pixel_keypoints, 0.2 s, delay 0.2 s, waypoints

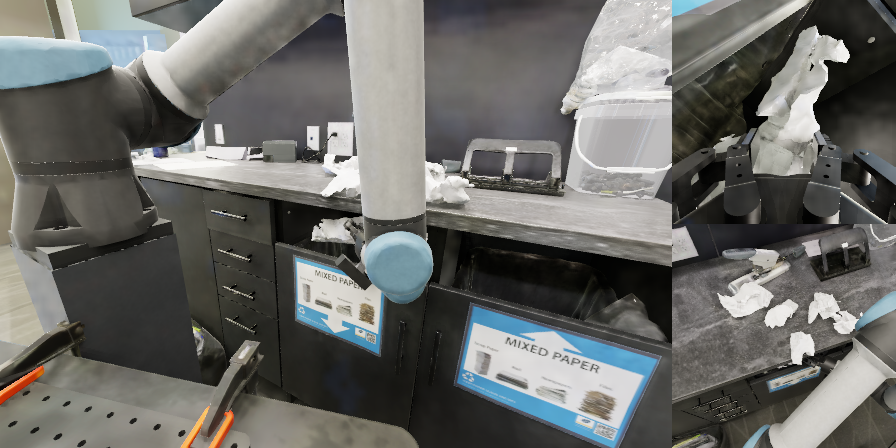R 57 21 730, -20 -27 94, -68 -65 -33, 45. Camera 150, 2 -95 -32

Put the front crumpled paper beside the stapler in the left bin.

R539530533528513520521506539
